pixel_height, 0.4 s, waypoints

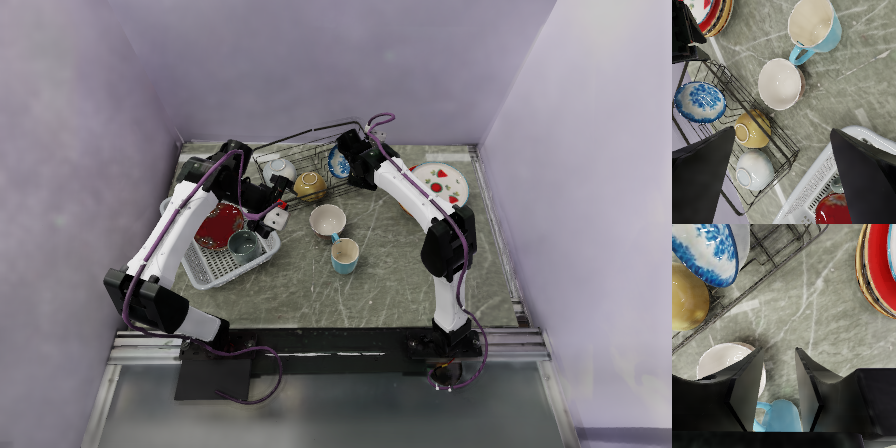R 91 782 607, 13 78 61, 97 2 -24, 32. L -115 693 450, 75 66 3, -41 50 -77, 91. Camera 969, 1 86 51, 100 -1 0

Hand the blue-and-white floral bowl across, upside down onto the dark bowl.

R354162206536501470501 L290215272497512492501
